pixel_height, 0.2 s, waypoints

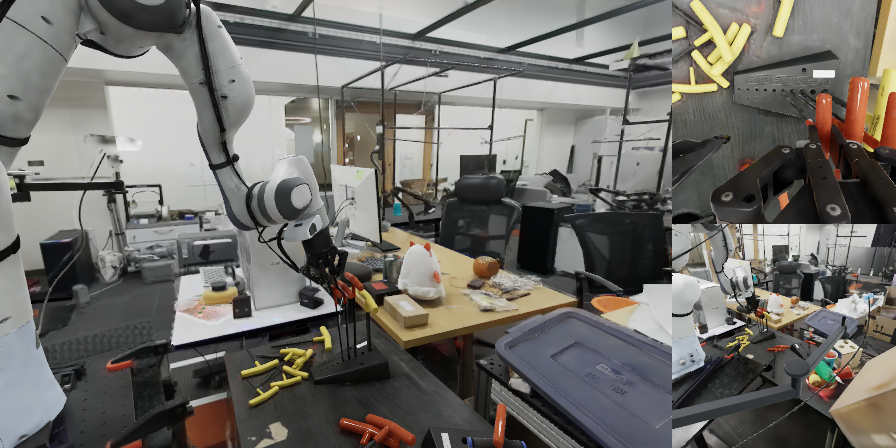R -16 328 789, 26 96 10, 88 -28 37, 13. Camera 570, 0 20 98, 100 2 0

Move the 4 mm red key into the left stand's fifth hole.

R332288238495479498487
